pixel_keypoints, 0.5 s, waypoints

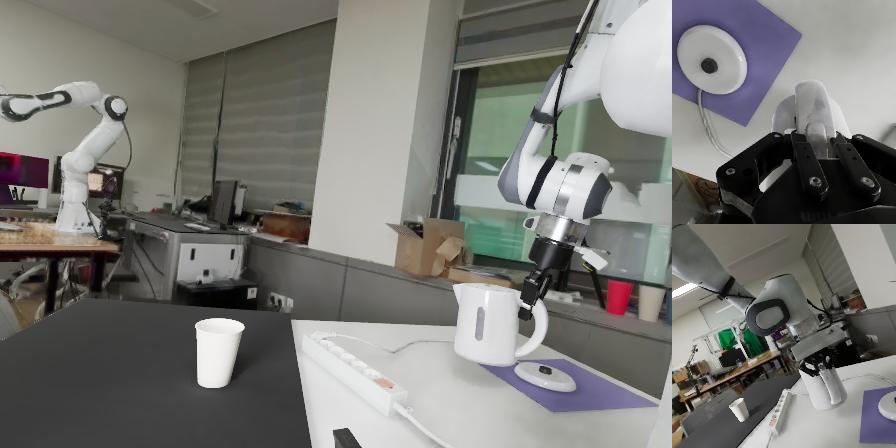R 413 194 821, -27 94 19, -66 -4 -75, 20. Camera 357, 13 -99 -4

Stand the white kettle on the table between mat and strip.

R681558385666640390658640419
